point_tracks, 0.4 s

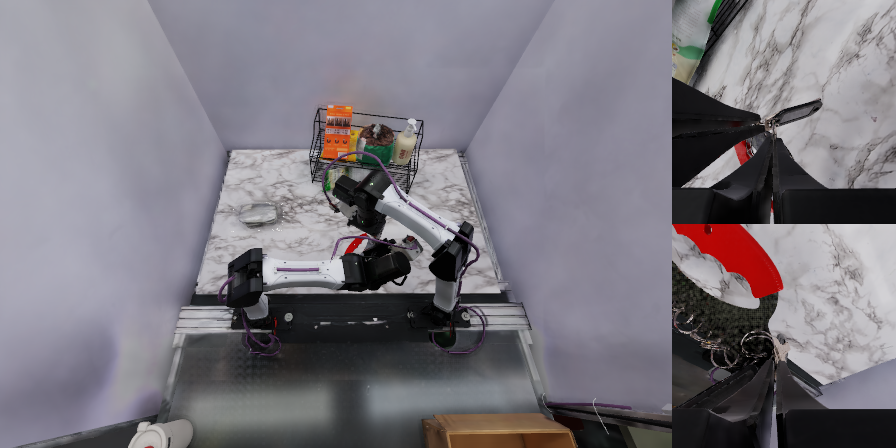R 128 38 842, 8 41 91, 53 -79 31, 3. L 138 66 831, 40 -48 78, 60 78 17, 1. Camera 956, 1 -49 -87
0: (378.6, 219.7, 0.733)
1: (374.2, 238.7, 0.838)
2: (377.8, 232.9, 0.846)
10: (368.0, 268.5, 0.738)
11: (381.7, 247.6, 0.833)
12: (377.8, 242.4, 0.829)

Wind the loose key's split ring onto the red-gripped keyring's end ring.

0: (379.2, 217.2, 0.736)
1: (372.5, 236.2, 0.842)
2: (375.9, 231.5, 0.849)
10: (367.8, 272.9, 0.749)
11: (382.0, 249.1, 0.838)
12: (379.0, 244.3, 0.831)
